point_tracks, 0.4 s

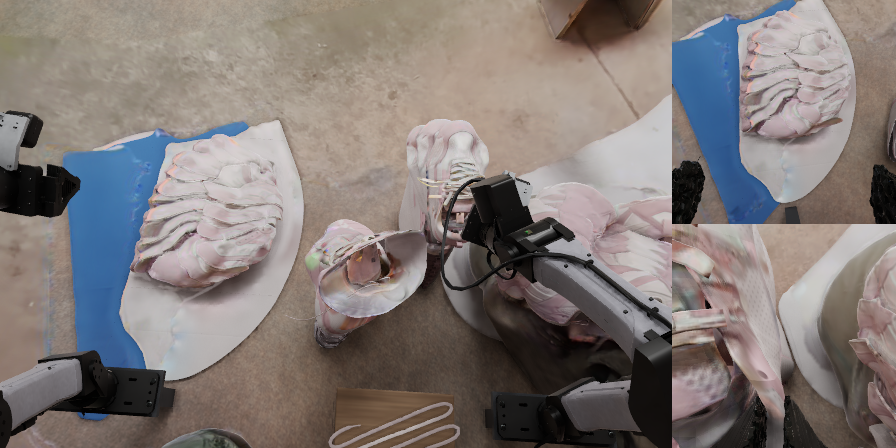R 279 -1 950, 8 -16 98, 94 34 -2, 11. L -418 -63 734, 14 -17 97, 98 17 -11, 83. Camera 1319, 0 -36 -93
0: (500.5, 234.9, 0.831)
1: (477.2, 220.6, 0.950)
2: (492.8, 226.3, 0.949)
10: (-21.8, 189.1, 0.618)
11: (80.0, 186.1, 0.728)
12: (14.9, 174.5, 0.740)

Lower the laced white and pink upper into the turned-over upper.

0: (515.5, 233.0, 0.768)
1: (491.5, 217.6, 0.886)
2: (502.3, 221.6, 0.886)
10: (1.9, 202.8, 0.623)
11: (106.9, 188.4, 0.712)
12: (59.4, 161.5, 0.733)
